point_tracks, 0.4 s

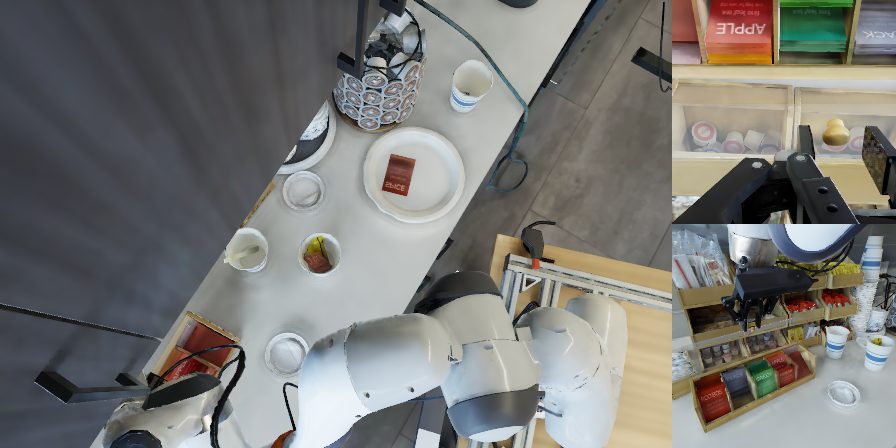R -352 314 1125, -30 6 95, -48 85 -20, 35. Camera 1389, 0 -23 -97
0: (135.7, 418.4, 1.010)
1: (144.1, 388.6, 1.130)
2: (127.1, 417.2, 1.119)

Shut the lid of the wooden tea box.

0: (135.7, 418.4, 1.010)
1: (138.8, 397.5, 1.127)
2: (132.4, 408.1, 1.123)
